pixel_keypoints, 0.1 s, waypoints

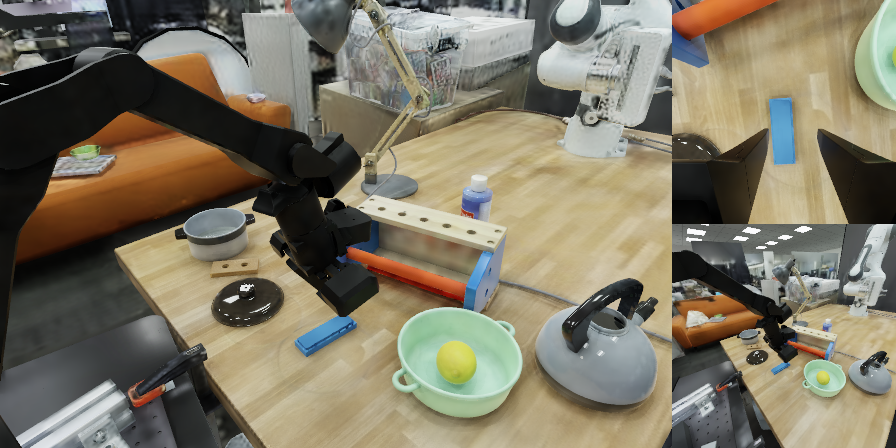R -4 105 608, 26 75 60, 55 40 -73, 44. Camera 471, -5 -87 -49

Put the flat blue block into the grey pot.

R455521502471593506498628504
